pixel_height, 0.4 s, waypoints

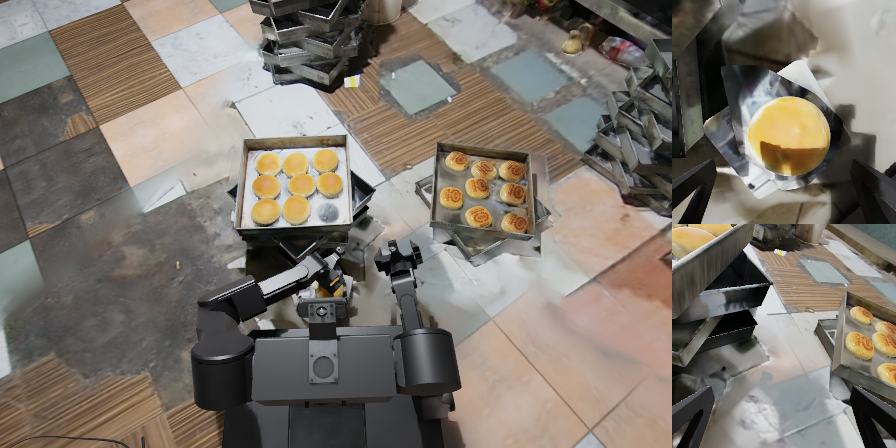R 175 1216 580, -3 39 92, 95 -27 15, 99. L -54 1330 523, 20 96 18, 69 -1 -72, 99. Camera 1509, -2 88 48, 100 2 0

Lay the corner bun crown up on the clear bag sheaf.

done
